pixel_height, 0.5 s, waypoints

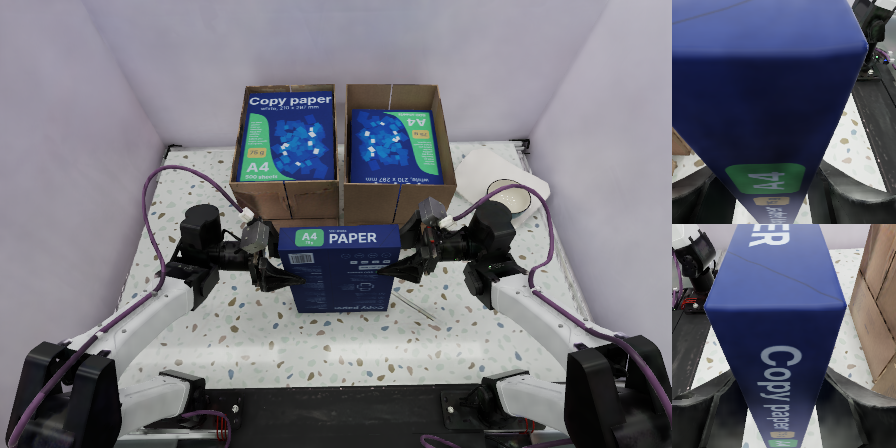R 76 625 319, -100 1 -2, -2 3 100, 48. L -81 657 316, 99 10 1, 1 -4 -100, 48. Camera 851, -1 84 54, 100 2 0

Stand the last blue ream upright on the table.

R379270192491498498539 L301282156481500506539
